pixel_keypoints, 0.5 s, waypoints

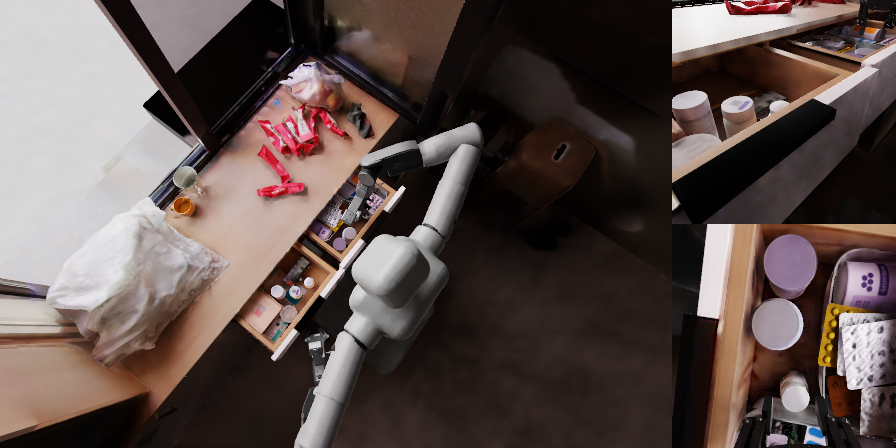R 77 -44 1445, -13 48 87, -87 -48 13, 39. L -78 384 1407, -16 -71 69, 98 -17 5, 0. Camera 1534, 0 -27 -96

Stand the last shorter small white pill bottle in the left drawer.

R527457506526486506516478505 L483696500482650500477652500
